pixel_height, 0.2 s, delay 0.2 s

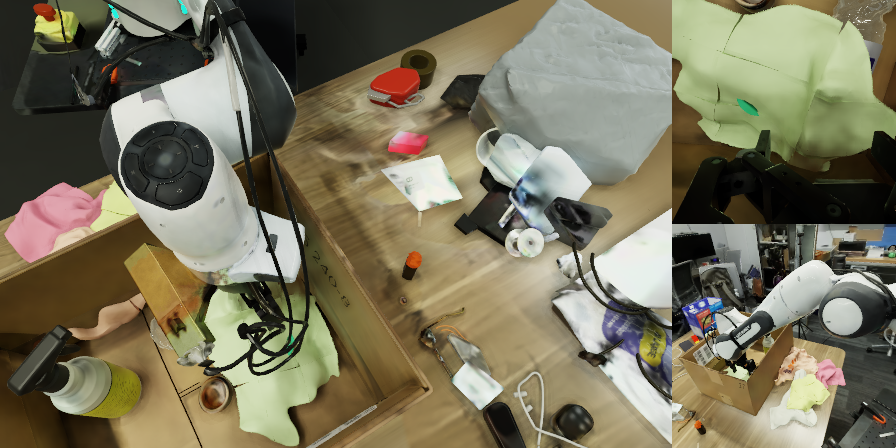R -119 608 200, 2 100 3, -60 -1 80, 82. Camera 739, 0 89 46, 100 0 0

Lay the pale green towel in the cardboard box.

R238244279502507501502
